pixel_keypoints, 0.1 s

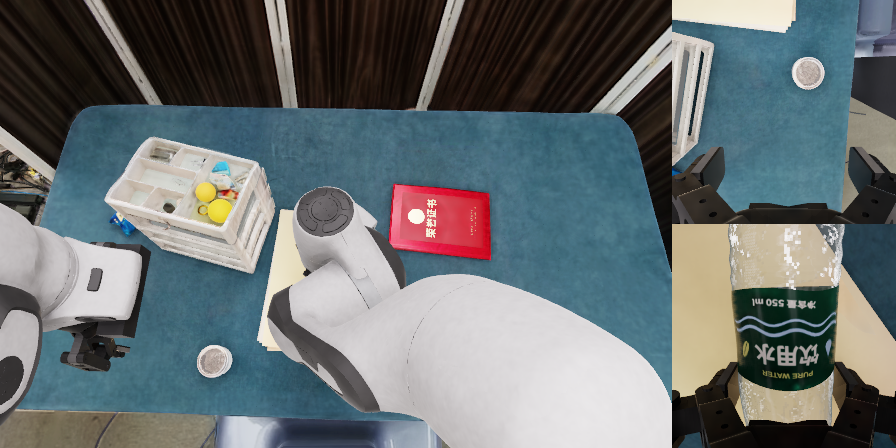R -12 99 794, 0 35 94, 76 61 -23, 61. L -276 119 547, 0 37 93, -2 93 -37, 85. Camera 859, 0 -35 -94

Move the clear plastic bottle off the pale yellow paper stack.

R525555480515569478529593487
